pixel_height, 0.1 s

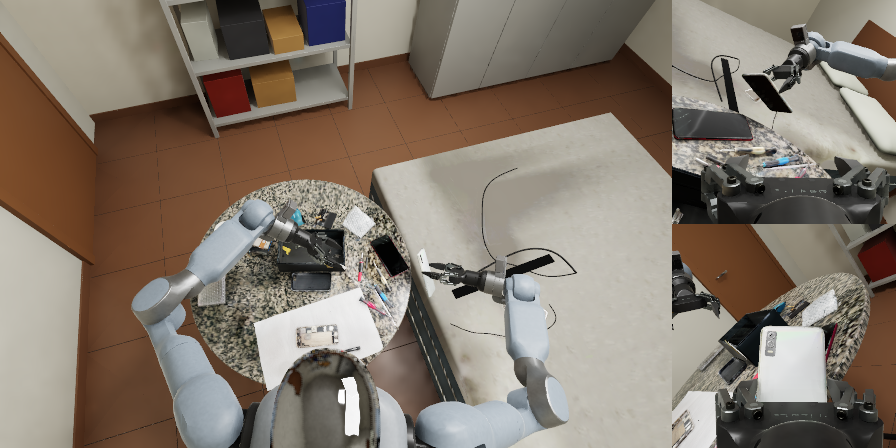R 309 1165 488, -89 30 36, 46 61 64, 75. L 17 1066 484, 85 46 -25, 0 -48 -88, 94. Camera 1235, 0 87 49, 100 0 0

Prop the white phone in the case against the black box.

R422265093502499509484 L344257167496499499501
